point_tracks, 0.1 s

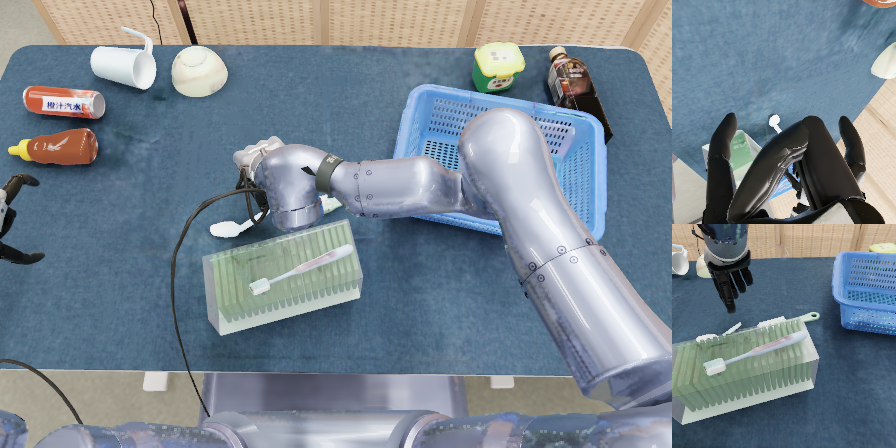R -127 -34 819, -32 75 58, -43 -66 62, 16, tips -27 99 106, -49 114 132, -46 76 90, -56 72 72, -63 75 50. L -446 -3 723, 52 -2 85, -7 -100 2, 96, tips 30 74 132, 43 155 136, 39 78 82, 46 78 64, 56 80 46. Camera 795, 0 -47 -88
0: (278.6, 142.9, 0.750)
1: (263.9, 210.3, 0.808)
2: (256.8, 196.9, 0.830)
3: (-0.027, 0.099, 0.106)
4: (-0.049, 0.114, 0.132)
5: (-0.046, 0.076, 0.090)
6: (-0.056, 0.072, 0.072)
7: (-0.063, 0.075, 0.050)
10: (-64.1, 223.7, 0.621)
11: (32.7, 183.2, 0.724)
12: (37.2, 261.3, 0.722)
13: (0.030, 0.074, 0.132)
14: (0.043, 0.155, 0.136)
15: (0.039, 0.078, 0.082)
16: (0.046, 0.078, 0.064)
17: (0.056, 0.080, 0.046)

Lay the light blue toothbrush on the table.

0: (295.7, 141.7, 0.709)
1: (279.5, 213.9, 0.766)
2: (269.1, 195.5, 0.793)
3: (-0.027, 0.099, 0.107)
4: (-0.049, 0.115, 0.133)
